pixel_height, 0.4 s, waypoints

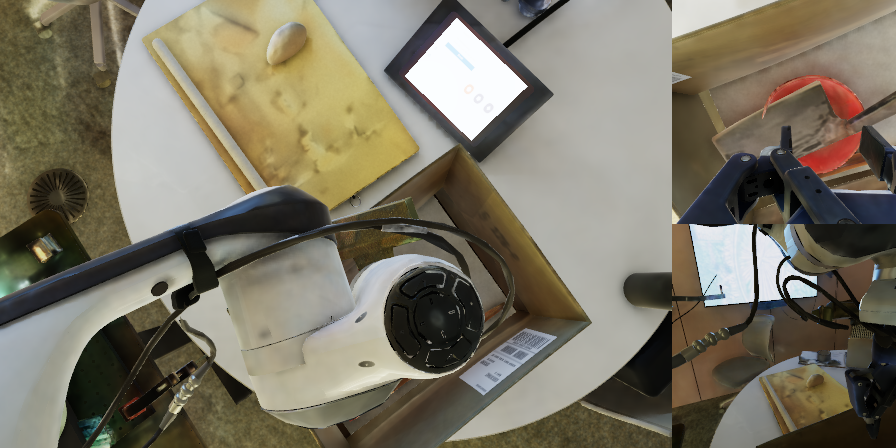R 77 620 -27, 0 100 -1, 96 0 27, 53. Camera 933, 5 99 12, 100 -5 0

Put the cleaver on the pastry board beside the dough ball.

R411316283501560500499
